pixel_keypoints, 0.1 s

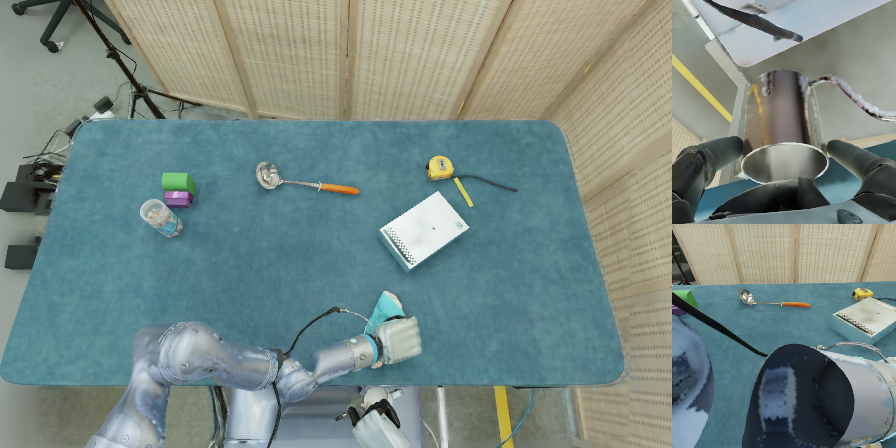R 87 405 794, 12 -8 99, -91 -40 8, 61, tips -7 89 121, -25 143 138, -26 77 91, -40 74 78, -56 68 70. L 124 268 819, -8 38 92, 99 -10 12, 26, tips -5 94 114, 15 125 141, 25 76 97, 36 77 77, 51 74 68. Camera 869, 1 -36 -93

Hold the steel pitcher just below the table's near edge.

R539831500546780502532770498t500500500i500500500 L568669500563675499546679500t500500500i500500500
